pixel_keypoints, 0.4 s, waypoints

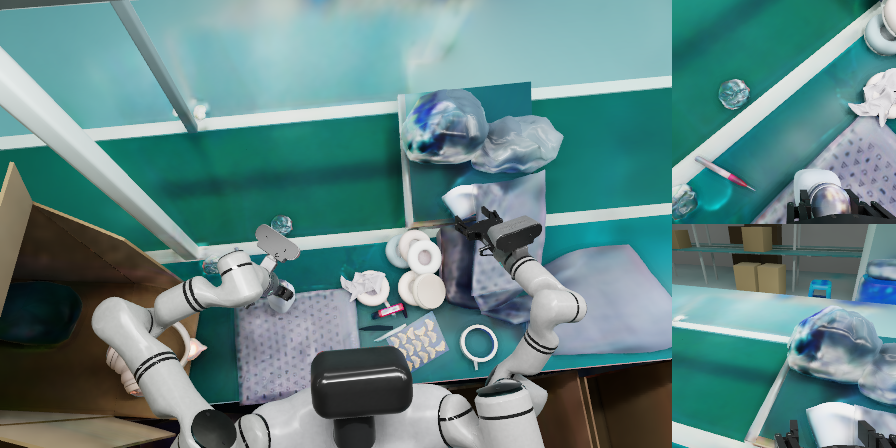R 322 -16 1122, -27 -52 81, 94 -32 11, 64. L -133 150 1126, 11 20 97, 82 54 -20, 40. Camera 1272, -1 -34 -94

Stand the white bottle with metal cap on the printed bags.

L411609493430616497422609490
